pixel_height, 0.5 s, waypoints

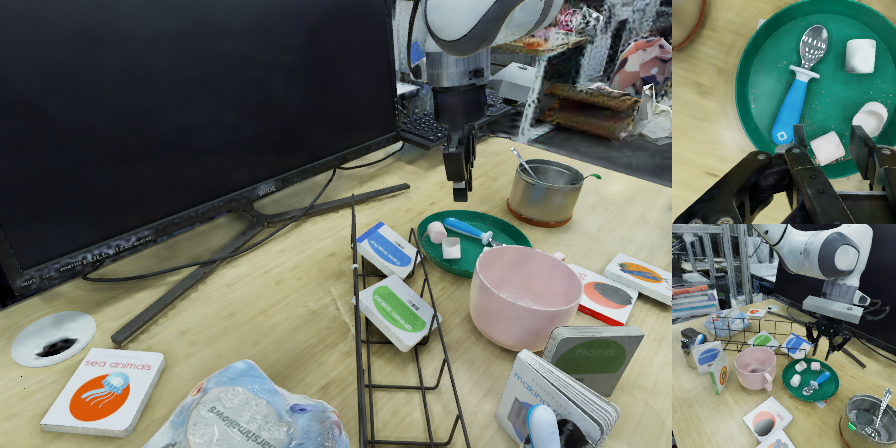R 213 332 634, 19 97 -13, -41 -4 -91, 37. Camera 432, 1 54 84, 100 -3 0

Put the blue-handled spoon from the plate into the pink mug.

R465189091494535485501
